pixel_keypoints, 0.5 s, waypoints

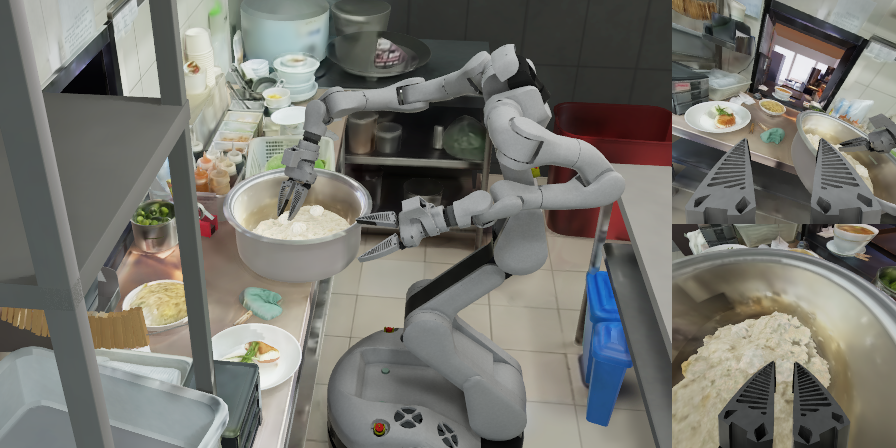R -158 -31 2627, -32 94 7, -81 -31 49, 31. L 67 42 2259, -93 25 28, -2 -78 62, 119. Base. Camera 1491, 0 -84 -54

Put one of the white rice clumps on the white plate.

R461404487455461488444455486 L567507500 B500500500
